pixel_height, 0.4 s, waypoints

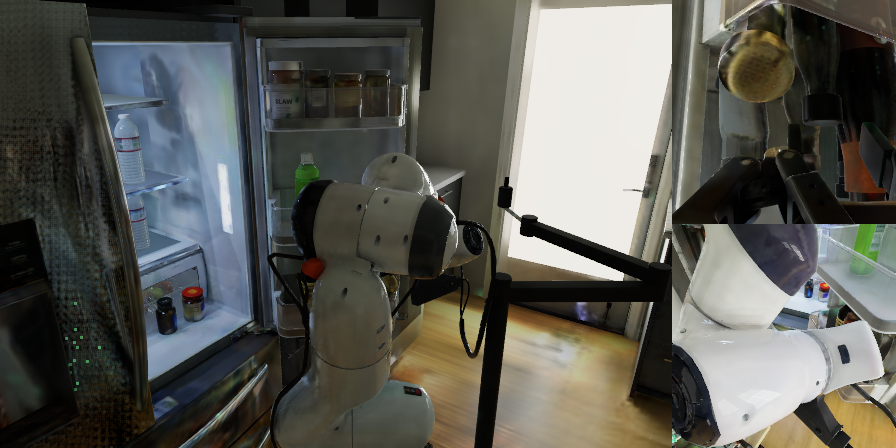R 124 555 1151, -46 54 70, -83 0 -55, 40. Camera 789, 0 34 94, 100 0 0

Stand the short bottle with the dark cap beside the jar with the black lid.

R372274206501496501501
